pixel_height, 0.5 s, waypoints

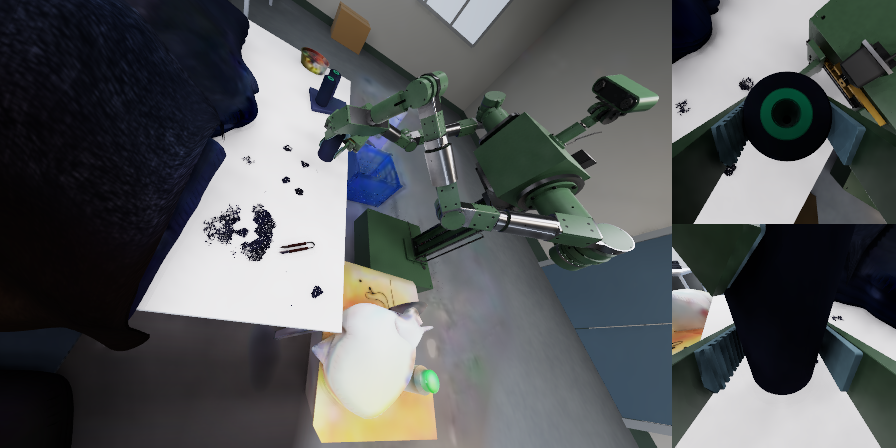R 175 407 584, -49 25 -83, -86 1 51, 58. L 172 352 580, -25 85 46, 88 1 47, 56. Base. Camera 495, 37 76 53, 90 -44 0

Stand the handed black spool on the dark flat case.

R329149087500500500459 L336136143500500500519 B500500500
